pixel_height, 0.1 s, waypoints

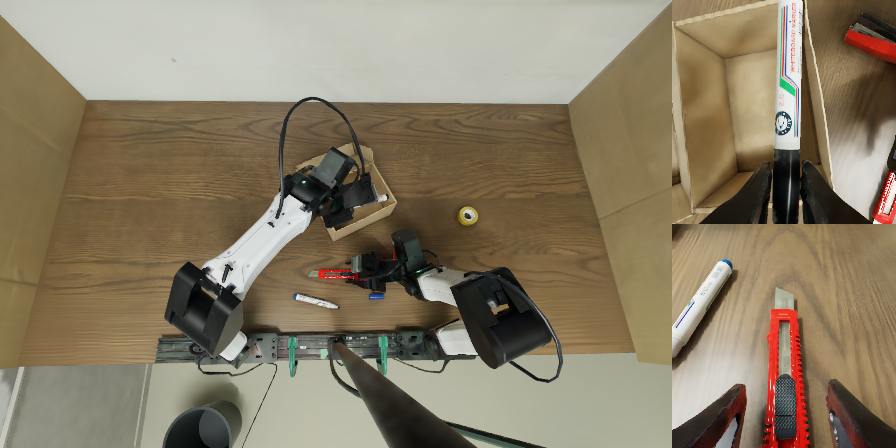R 68 869 151, -85 52 3, 1 -4 100, 44. L 48 738 291, 39 89 24, 30 13 -95, 15. Camera 903, 3 95 32, 100 -3 0

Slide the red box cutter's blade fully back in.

R351273032499501500501 L343201165500496503485
